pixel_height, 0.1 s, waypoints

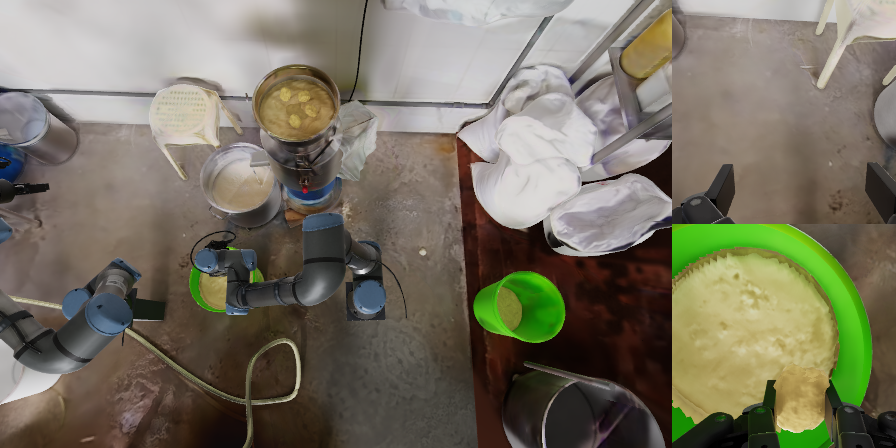R -430 1447 223, -1 100 3, 94 0 34, 32. L -999 1076 445, -3 88 47, 100 0 5, 87. Camera 1772, 1 96 28, 100 -1 0

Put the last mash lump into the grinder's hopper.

R234260376496500498499 L034187696500500500501
